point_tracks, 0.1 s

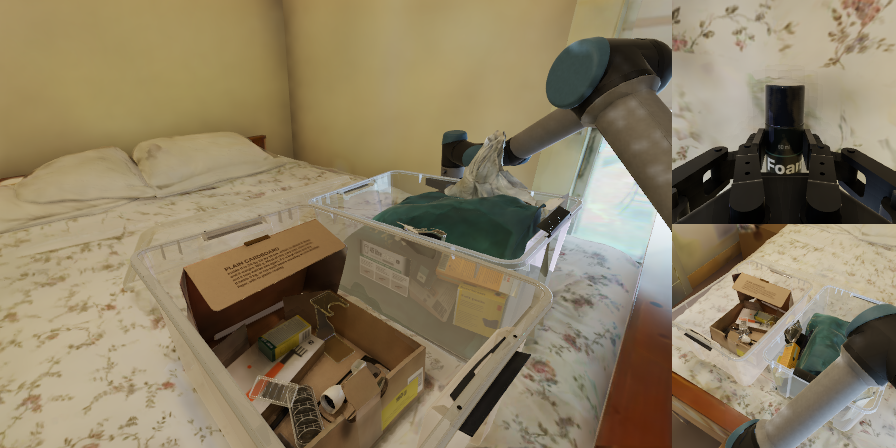R 411 -27 1181, 10 89 45, -50 -35 79, 32. Camera 453, -2 -91 -41
0: (451.4, 185.5, 1.127)
1: (455.1, 218.9, 1.160)
2: (443.9, 214.2, 1.202)

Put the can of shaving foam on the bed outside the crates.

0: (451.2, 186.9, 1.128)
1: (451.4, 218.8, 1.174)
2: (447.0, 217.0, 1.190)
